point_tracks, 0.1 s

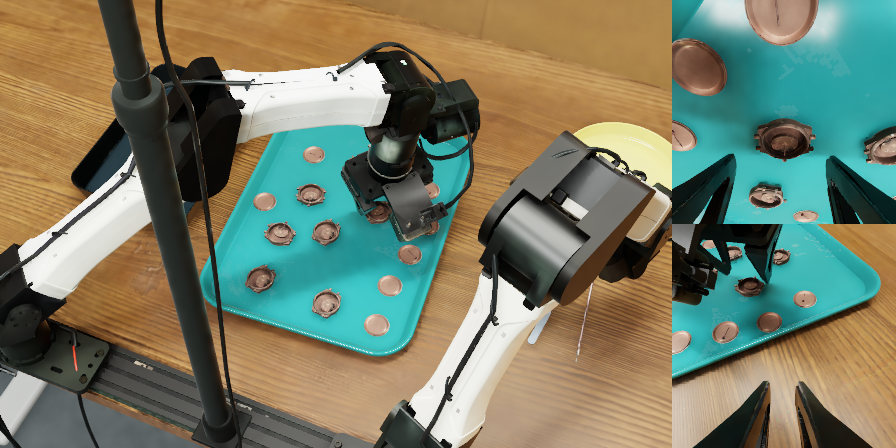R 220 12 1143, -61 -12 78, 68 -58 45, 14. L 62 -35 1214, -7 46 89, -88 40 -27, 58. Camera 999, 0 -59 -81
0: (581.6, 245.7, 1.049)
1: (497.1, 240.7, 1.136)
2: (512.7, 225.6, 1.151)
10: (392.1, 152.6, 1.108)
11: (356.6, 209.8, 1.203)
12: (405.4, 187.8, 1.225)

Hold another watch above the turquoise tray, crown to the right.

0: (581.4, 245.8, 1.049)
1: (497.1, 240.8, 1.136)
2: (512.5, 225.8, 1.151)
10: (391.1, 162.4, 1.124)
11: (353.6, 218.6, 1.217)
12: (401.6, 197.4, 1.241)
